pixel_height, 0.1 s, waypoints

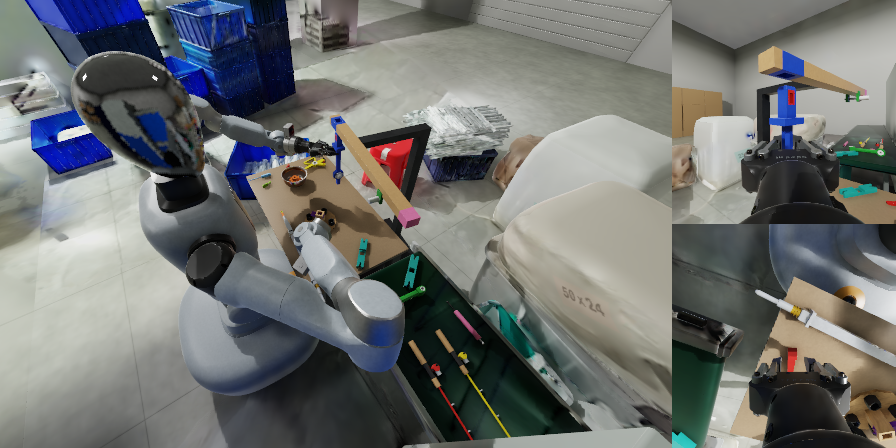R -17 873 523, 19 95 24, -79 0 61, 40. L 5 648 949, 91 -8 -41, -41 0 -91, 20. Camera 1304, 0 76 65, 100 0 0

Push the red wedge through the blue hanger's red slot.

R332271417499500501499 L338152657500500500480
